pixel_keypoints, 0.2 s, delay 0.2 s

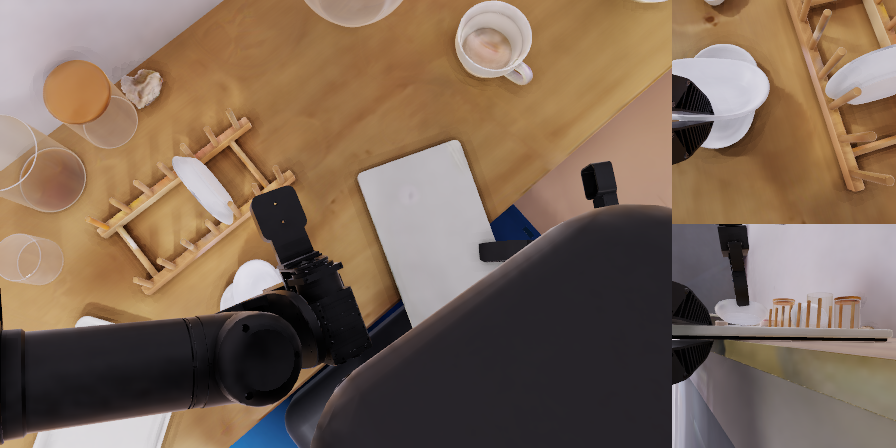R 217 42 885, -100 4 0, 0 15 99, 11. L -63 92 803, -23 5 97, 91 -35 24, 4. Camera 887, 0 -15 -99

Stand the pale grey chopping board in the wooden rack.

R737504427648511445646513435 L429611432441581443427592449
